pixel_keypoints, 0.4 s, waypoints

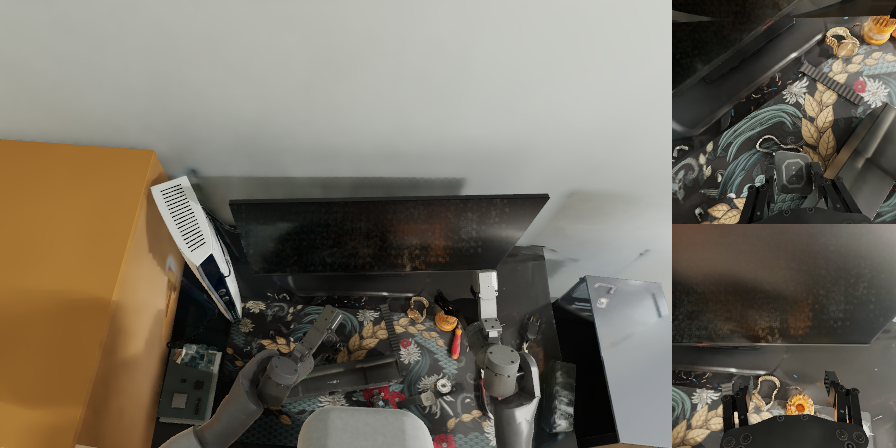R 273 154 1162, -11 -45 89, 99 -7 8, 72. L -18 272 1204, 38 -10 92, 81 52 -27, 36. Camera 1325, 2 -45 -89

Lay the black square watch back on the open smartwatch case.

L498710479533709471522683473
